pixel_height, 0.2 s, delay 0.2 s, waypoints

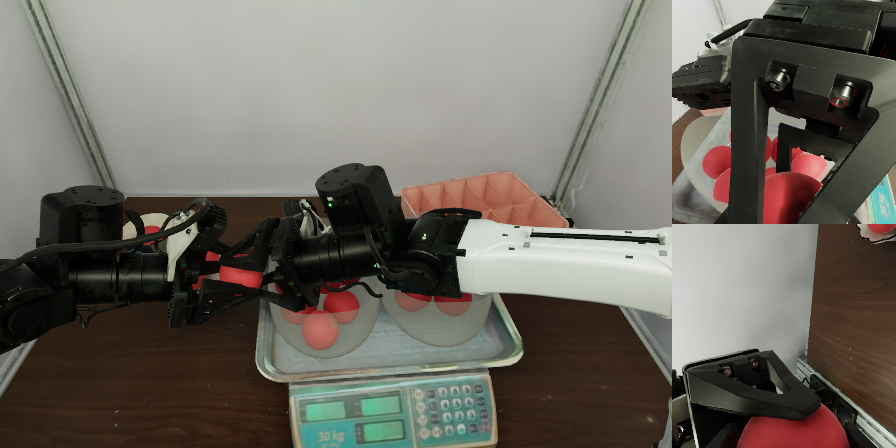R -118 392 378, -92 36 15, 37 92 7, 59. L -116 398 376, 90 31 31, 29 12 -95, 50. Camera 657, 0 64 77, 100 0 0

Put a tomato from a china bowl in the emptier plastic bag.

R242273265500500500492 L245276260500501499498
